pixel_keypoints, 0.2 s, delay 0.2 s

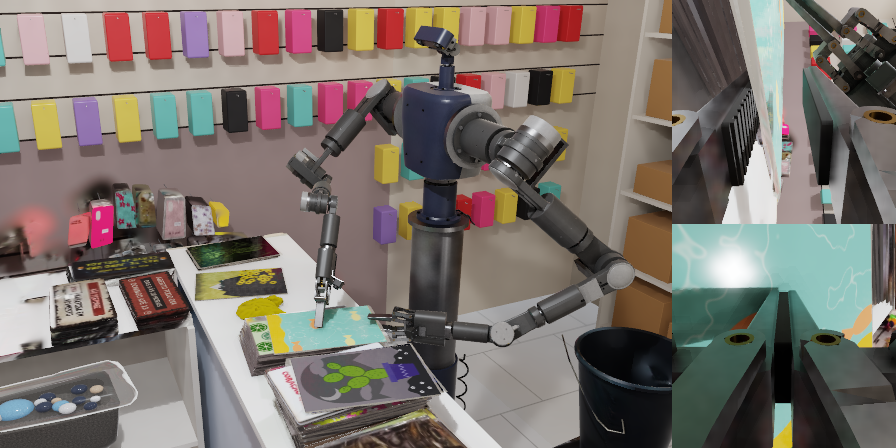R -45 259 1744, -11 94 -34, -13 -35 -93, 0. L 101 262 1764, -97 -7 24, -2 -94 -34, 21. Camera 922, 0 -94 -34

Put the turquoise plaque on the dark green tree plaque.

R487549504479613501476606496 L582652500537641502537651498
